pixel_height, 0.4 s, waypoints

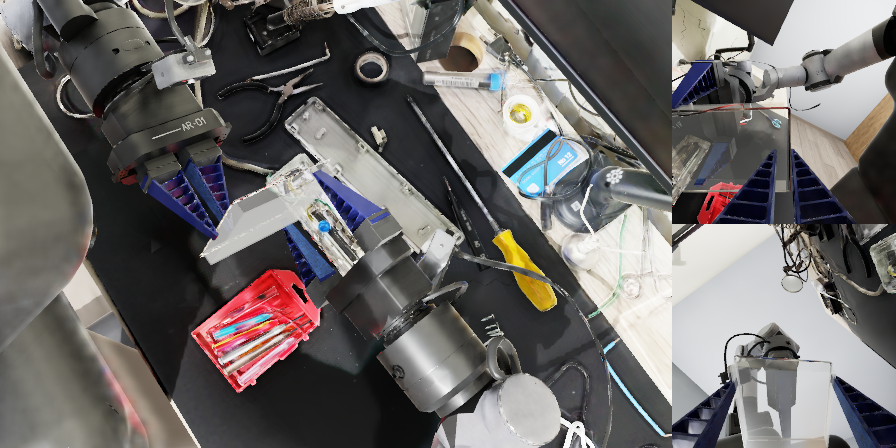R -31 774 223, -58 -1 82, -39 88 -27, 93. L -110 727 187, 57 0 -82, -71 -50 -49, 16. Camera 951, 0 97 25, 100 0 0

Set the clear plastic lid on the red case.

R305206173497499495460 L188180224500500500501
